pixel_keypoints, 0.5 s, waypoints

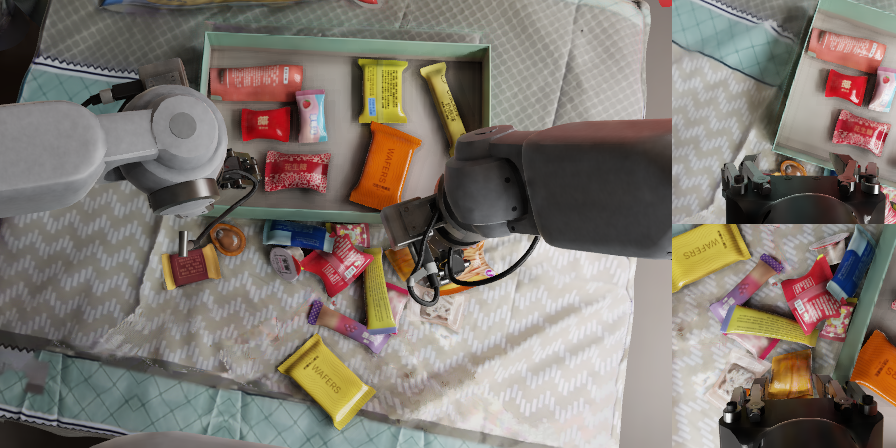R 98 42 1175, -16 28 95, -35 -91 21, 49. L -144 -37 1115, -1 11 99, 96 -26 4, 77. Camera 1170, 0 -23 -97

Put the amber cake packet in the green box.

R605514474588592477568517476 L361428500418435500332470500
